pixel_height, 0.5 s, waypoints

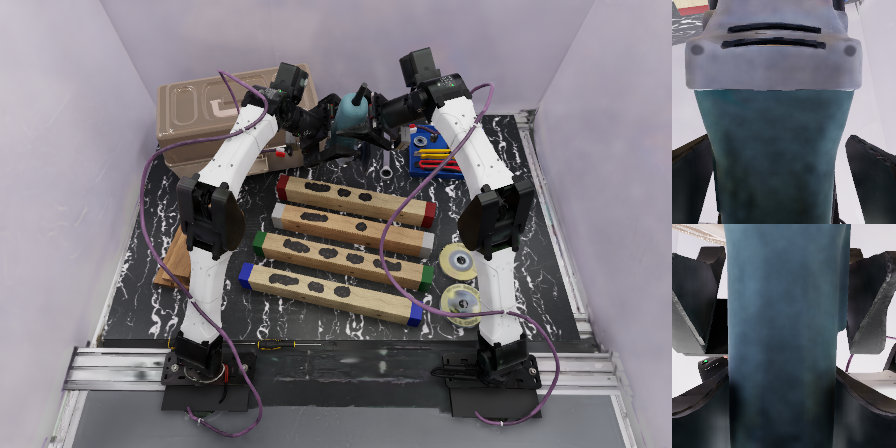R 6 647 632, -83 55 12, 2 25 -97, 55. L 24 707 649, 71 68 18, -2 -23 97, 91. Camera 947, -1 86 51, 100 2 0

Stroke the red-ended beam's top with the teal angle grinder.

R344122300500500500460 L352136239500501501496
